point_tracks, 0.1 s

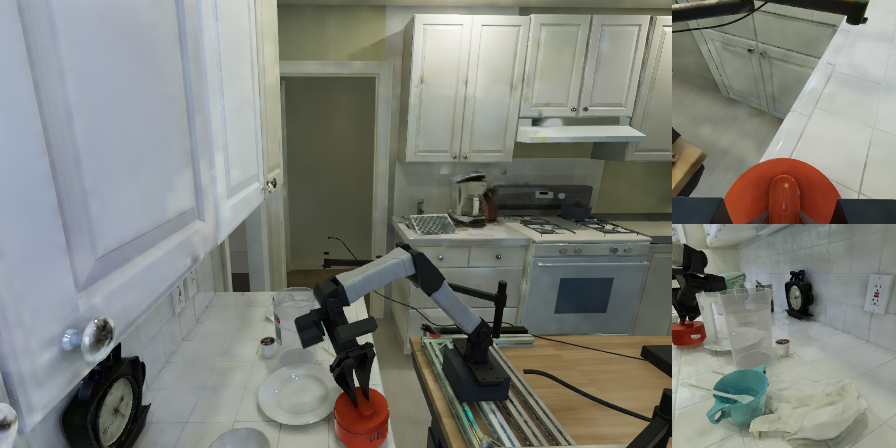R 55 391 769, 39 73 -56, -89 14 -43, 23. Camera 871, 0 -97 -26
0: (339.4, 349.4, 0.836)
1: (369.0, 396.3, 0.778)
2: (352.4, 403.3, 0.759)

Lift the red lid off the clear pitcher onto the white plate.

0: (340.1, 354.9, 0.835)
1: (367.9, 402.9, 0.774)
2: (355.8, 408.2, 0.760)
